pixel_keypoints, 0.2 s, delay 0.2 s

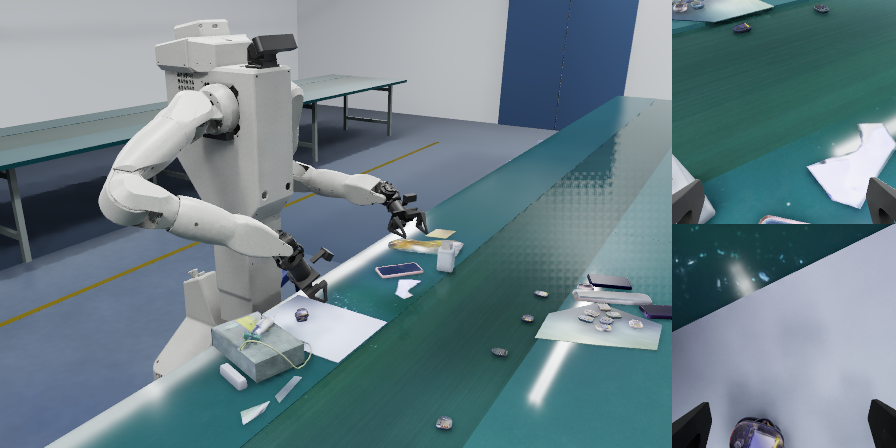R -58 205 1798, 43 68 60, 51 36 -78, 84. L 276 32 2116, 42 68 -60, -89 17 -44, 89. Camera 904, 0 -94 -34

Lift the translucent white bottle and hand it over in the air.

R475566478482585485507608486 L580475517577514521605508510
